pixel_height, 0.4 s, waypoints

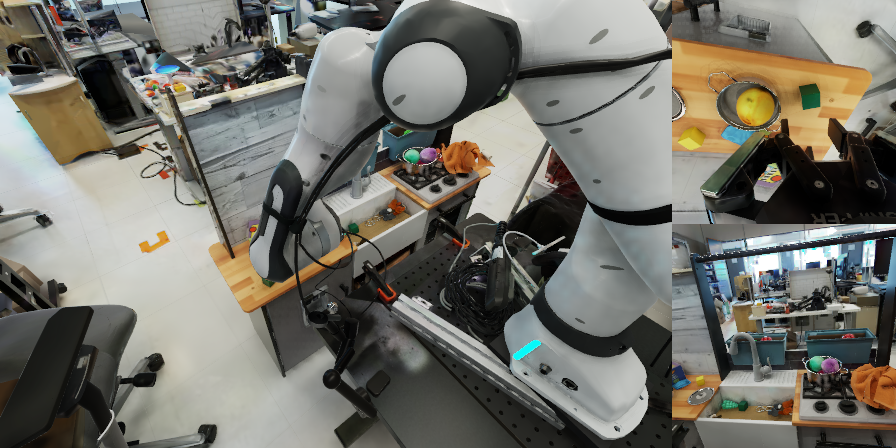R -173 676 557, -27 94 21, -69 -4 -72, 50. Camera 781, 0 70 72, 100 1 0

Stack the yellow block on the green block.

R289229120493562495499
